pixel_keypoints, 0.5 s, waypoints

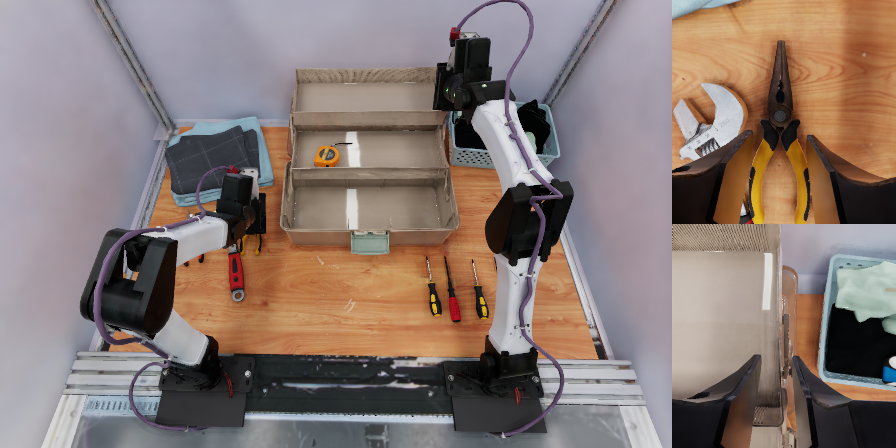R 264 -305 896, 1 -45 89, 100 -1 -2, 26. L -220 -5 957, -3 -20 98, 100 2 3, 45. Camera 854, -2 -50 -86

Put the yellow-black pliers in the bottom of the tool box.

R621326499596315499618314499 L407517516429501514407501514
